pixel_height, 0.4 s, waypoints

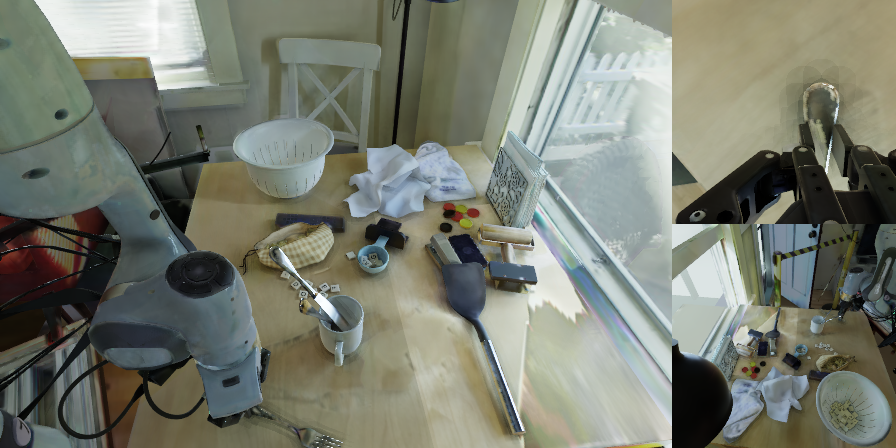R -160 666 265, -1 100 -2, 43 2 90, 21. Camera 694, -1 68 73, 100 2 0

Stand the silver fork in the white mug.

R232381132496484515479
